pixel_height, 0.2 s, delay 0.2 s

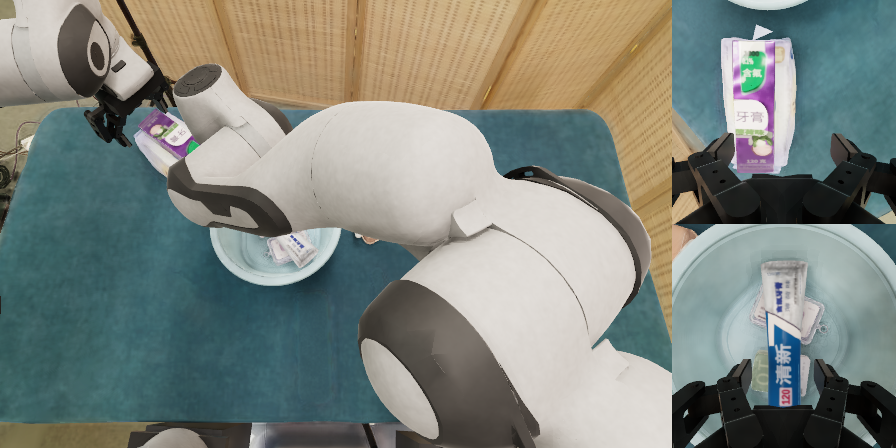R -131 759 337, 14 98 -13, -71 1 -71, 57. L -350 656 463, 0 100 -1, -58 0 -81, 85. Camera 858, 0 93 38, 100 -1 0

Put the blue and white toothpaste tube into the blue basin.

R291203191513499514528 L145125202500500500501
